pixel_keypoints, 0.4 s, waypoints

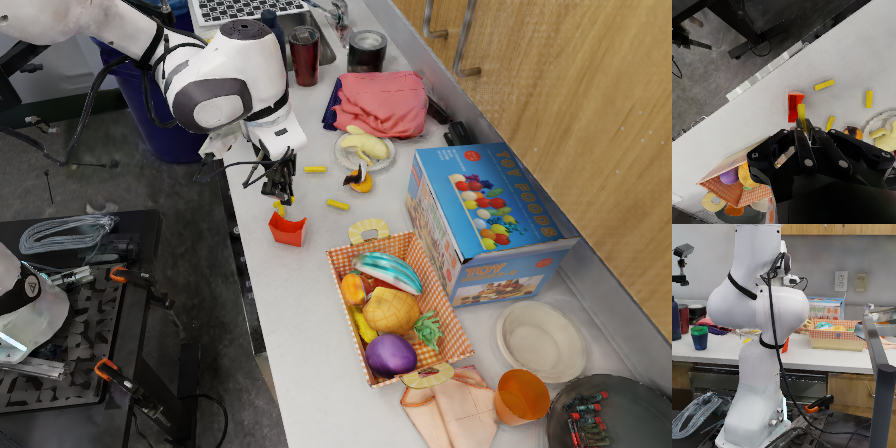R -97 -53 886, 8 63 77, 25 -76 60, 12. Camera 800, 0 -62 -78

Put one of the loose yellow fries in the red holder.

R440417531449487532453476524
